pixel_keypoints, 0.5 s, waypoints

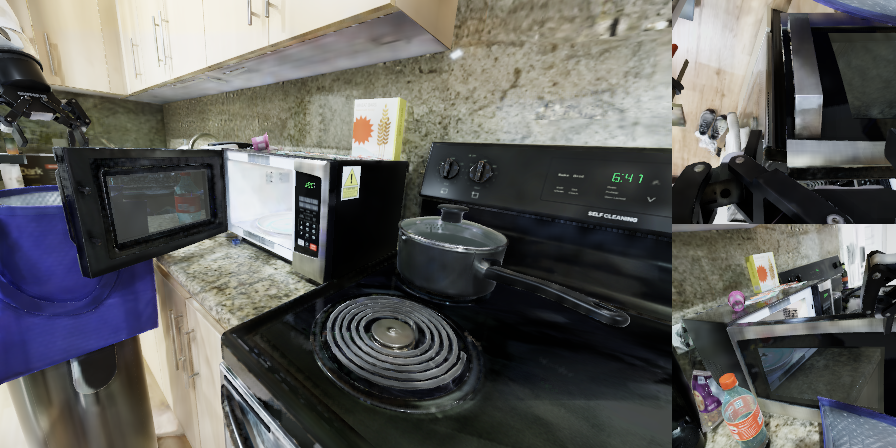R -548 -154 532, 45 89 7, 38 -26 89, 87. Camera 313, 6 -96 -27

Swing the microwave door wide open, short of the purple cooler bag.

R190296497178379490254382502
